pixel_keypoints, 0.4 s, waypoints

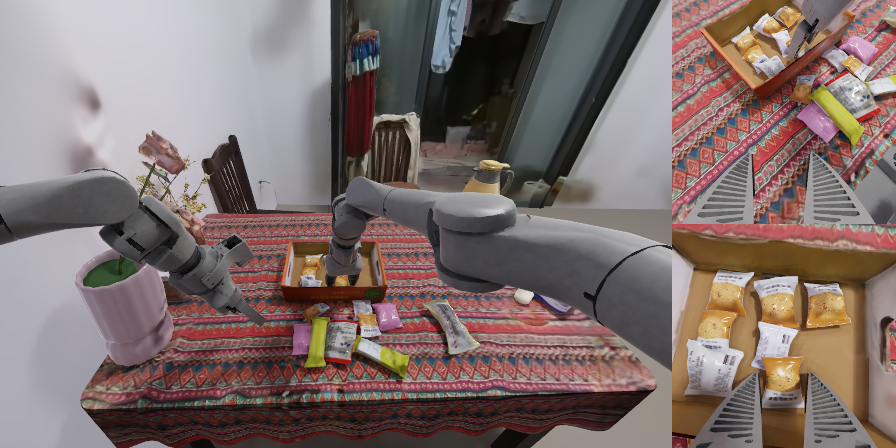R 16 193 864, -4 64 77, 99 -6 10, 61. L -206 211 654, 22 61 76, 76 37 -53, 70. Base. Camera 677, 0 -82 -57

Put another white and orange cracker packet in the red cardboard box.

R507561502491593501518588502 L389599499428647499404615503 B500500500
